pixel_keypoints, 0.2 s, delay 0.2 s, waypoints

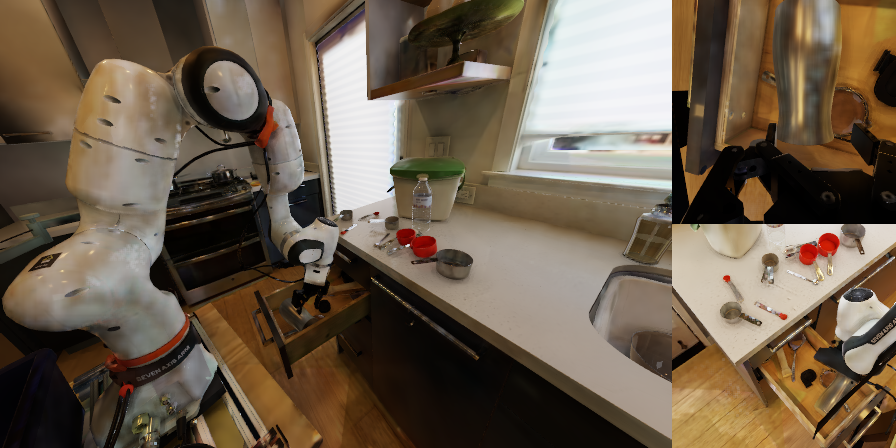R -103 304 756, -24 90 36, 72 -9 69, 76. Camera 379, -9 -91 -40

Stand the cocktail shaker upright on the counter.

R476598518458645513481629520
